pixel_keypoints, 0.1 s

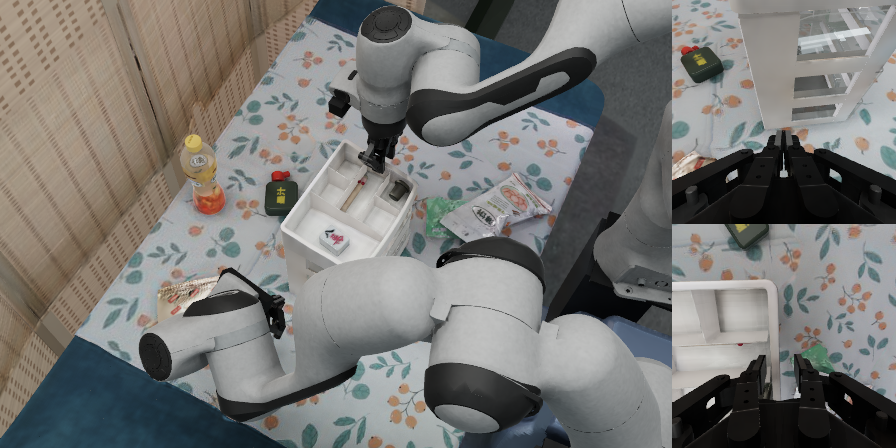R 84 -117 1316, 4 48 87, 52 -76 39, 28. L -108 140 1324, 44 -13 89, 79 53 -31, 1. Camera 1327, 0 -50 -87

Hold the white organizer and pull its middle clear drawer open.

R548343505542412508548400500 L402643500443622500436614499
